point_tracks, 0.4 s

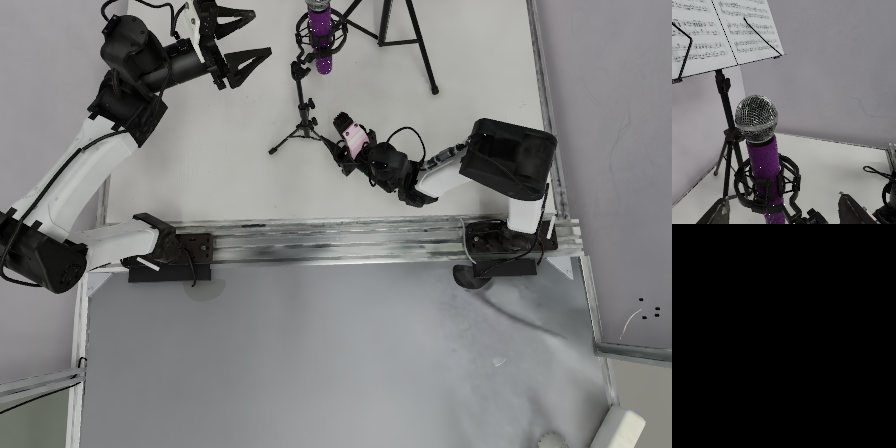R -8 -207 944, -69 -62 36, -70 71 -12, 43. L -129 -302 665, 91 -39 10, 40 90 -14, 68. Camera 990, 0 -22 -98
0: (370.8, 162.9, 0.900)
1: (342.1, 123.4, 0.948)
2: (322.7, 142.3, 0.940)
10: (184.1, 61.2, 0.653)
11: (265.9, 57.9, 0.659)
12: (245.4, 11.9, 0.671)

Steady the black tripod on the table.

0: (393.3, 168.2, 0.875)
1: (368.7, 122.9, 0.921)
2: (343.0, 143.6, 0.911)
10: (184.1, 61.2, 0.653)
11: (266.0, 57.9, 0.659)
12: (245.3, 11.8, 0.671)
